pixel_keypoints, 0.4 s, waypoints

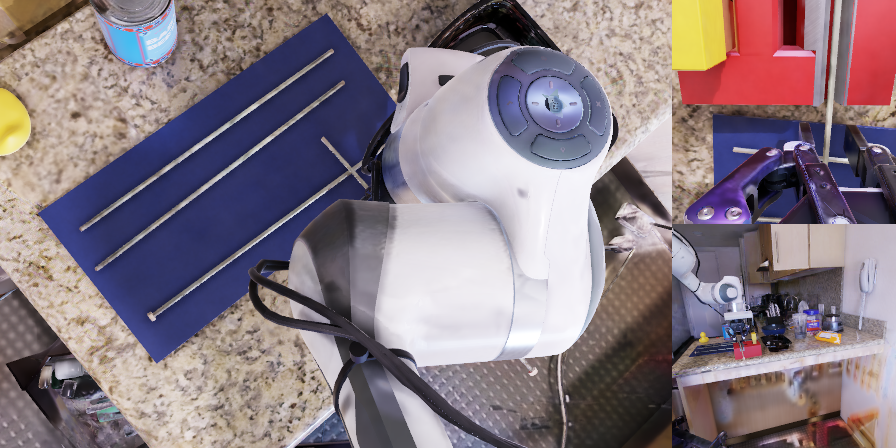R 45 -24 682, -19 11 98, -72 66 -21, 29. Camera 708, 19 -11 -98

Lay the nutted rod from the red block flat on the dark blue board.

R580436498563441499526492498
